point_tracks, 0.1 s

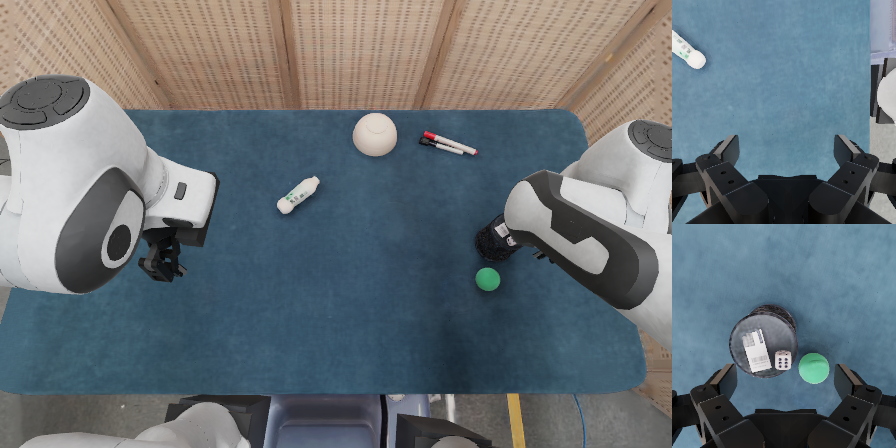R 375 17 755, 0 35 94, 31 89 -33, 85. L -233 29 604, -1 39 92, -11 91 -39, 85. Camera 873, 0 -35 -94
0: (561.1, 209.0, 0.642)
1: (515.1, 209.3, 0.772)
2: (540.6, 257.4, 0.737)
10: (155.0, 210.5, 0.494)
11: (178.2, 275.0, 0.584)
12: (195.9, 212.5, 0.625)

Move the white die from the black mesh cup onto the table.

0: (560.4, 208.6, 0.646)
1: (514.7, 209.1, 0.776)
2: (540.1, 256.9, 0.741)
